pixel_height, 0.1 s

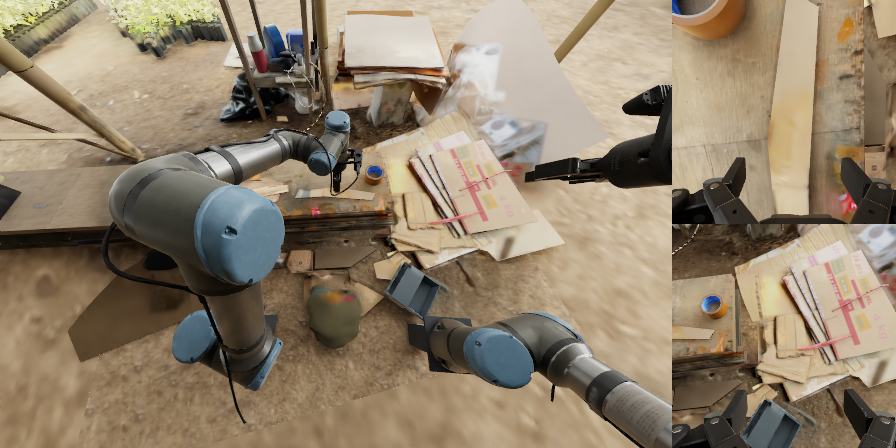R 454 342 262, 2 88 47, 100 1 -6, 88. L -9 690 519, 0 100 0, -5 0 -100, 88. Camera 770, -2 91 42, 100 2 0

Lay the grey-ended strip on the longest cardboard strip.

L337186061500500500500
